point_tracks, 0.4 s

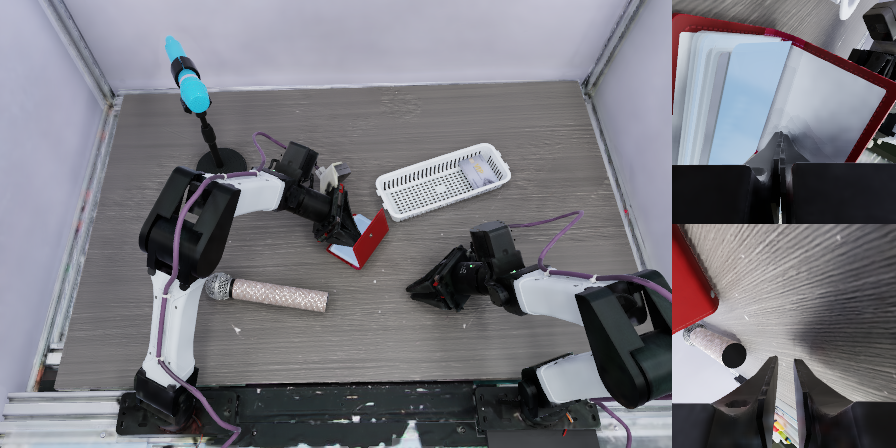R 152 124 1000, -58 6 81, 53 79 32, 11. L 49 34 1034, 85 36 38, 51 -44 -74, 0. Camera 960, -2 -49 -87
0: (466.5, 292.6, 0.902)
1: (412.9, 283.6, 0.995)
2: (420.8, 295.9, 1.005)
10: (307.0, 219.4, 0.989)
11: (363.8, 239.6, 1.027)
12: (358.2, 243.8, 1.042)

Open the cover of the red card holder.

0: (466.5, 292.6, 0.902)
1: (412.7, 283.3, 0.995)
2: (420.9, 296.0, 1.005)
10: (320.2, 227.2, 0.972)
11: (378.9, 245.2, 1.007)
12: (373.4, 249.1, 1.022)
